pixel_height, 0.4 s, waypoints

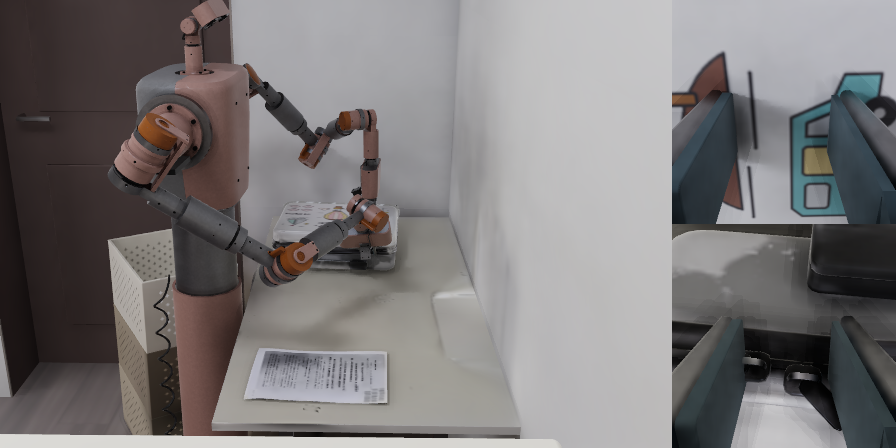R 91 808 2000, 15 70 70, -99 11 10, 26. L 104 755 2139, 2 100 0, 13 0 99, 30. Camera 879, 0 34 94, 100 0 0

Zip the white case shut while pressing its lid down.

R368249077501499501499 L371216123500500502501
